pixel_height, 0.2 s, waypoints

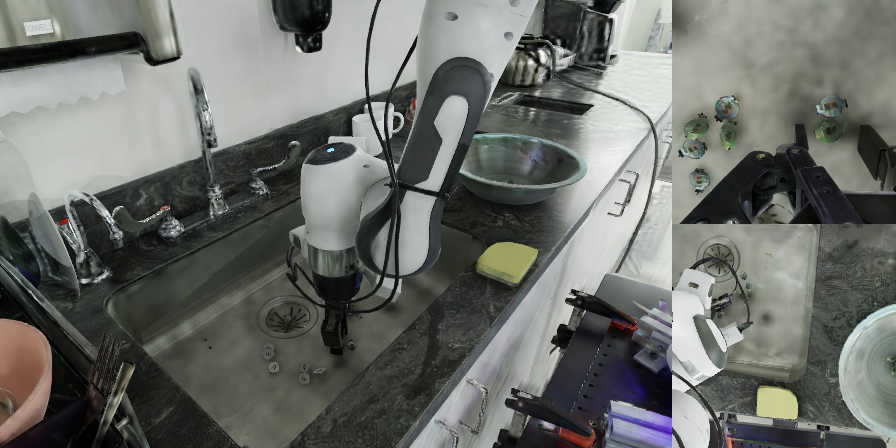R -11 556 535, 0 100 0, -18 0 -98, 40. Camera 572, -2 52 86, 100 3 0

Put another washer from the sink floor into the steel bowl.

R340339016500500500460
